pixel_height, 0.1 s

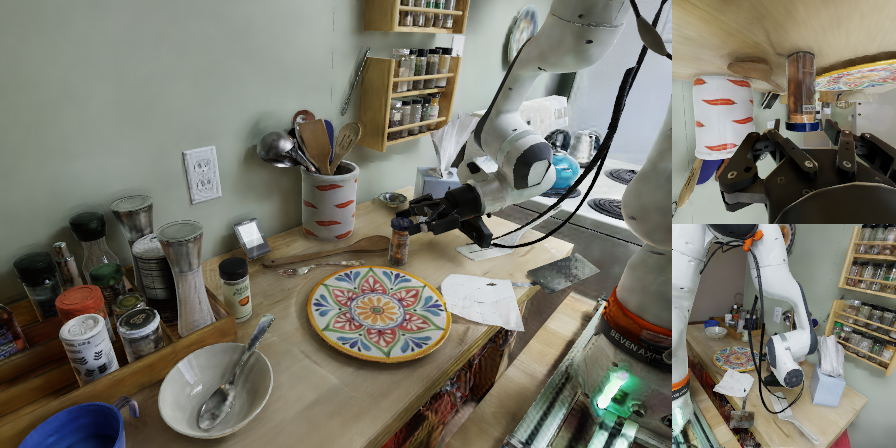R 163 365 722, -93 30 -20, 20 -4 -98, 70. Camera 467, 2 46 89, 100 -3 0

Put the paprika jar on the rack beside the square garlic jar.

R404224101500500500497
